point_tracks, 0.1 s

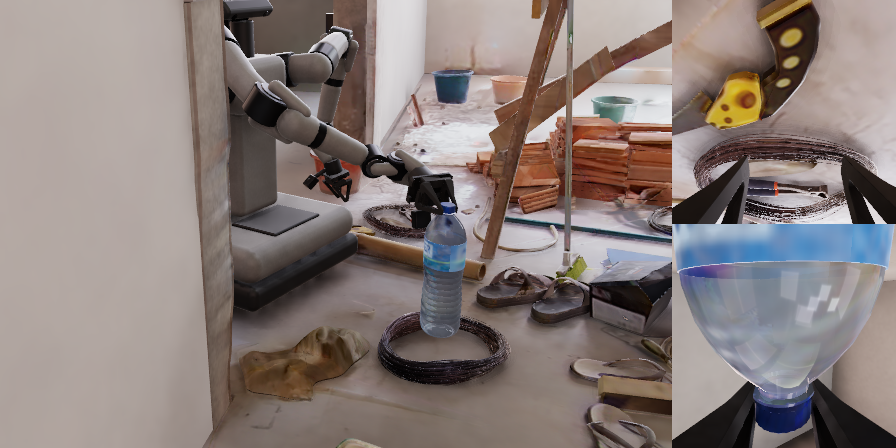R 239 -32 1568, 37 57 -74, 92 -13 36, 32. L 20 -91 2426, 27 88 38, -40 -26 88, 59. Camera 866, 0 -94 -34
0: (421.9, 179.8, 1.657)
1: (436.5, 210.4, 1.559)
2: (457.7, 207.5, 1.577)
10: (331.9, 163.5, 2.380)
11: (337.1, 193.9, 2.460)
12: (346.8, 199.2, 2.391)

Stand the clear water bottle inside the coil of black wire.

0: (421.4, 187.2, 1.664)
1: (442.4, 216.7, 1.571)
2: (450.5, 215.6, 1.578)
10: (332.0, 163.5, 2.380)
11: (337.2, 193.8, 2.461)
12: (346.9, 199.3, 2.391)
